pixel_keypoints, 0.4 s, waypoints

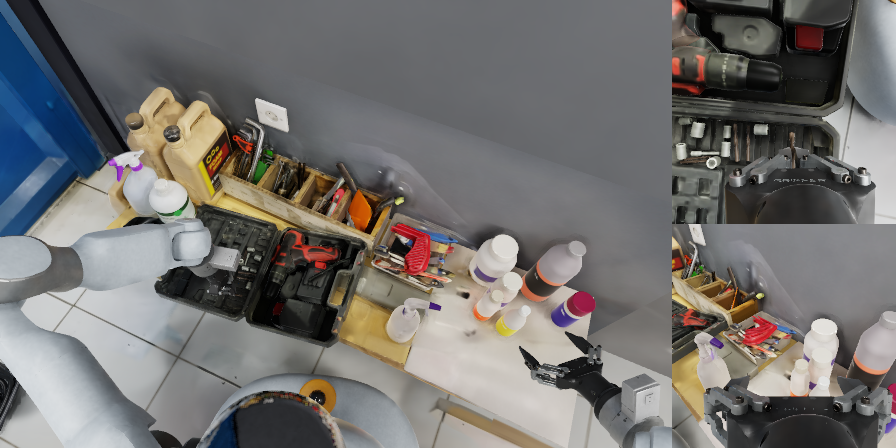R 414 233 919, -25 -37 89, 95 -25 16, 102. L -274 186 1222, 14 51 85, -20 85 -48, 6. Camera 1209, 1 -48 -88

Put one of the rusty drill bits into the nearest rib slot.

L382582501397614501400605498
